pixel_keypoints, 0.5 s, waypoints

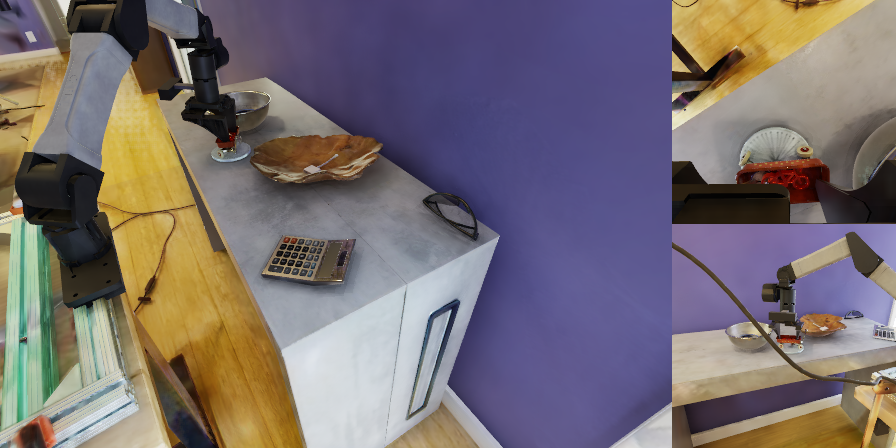R -280 -240 906, -7 77 64, 0 -64 77, 71. Camera 433, -4 -77 -64

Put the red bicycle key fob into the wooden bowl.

R390301505392379505400360499
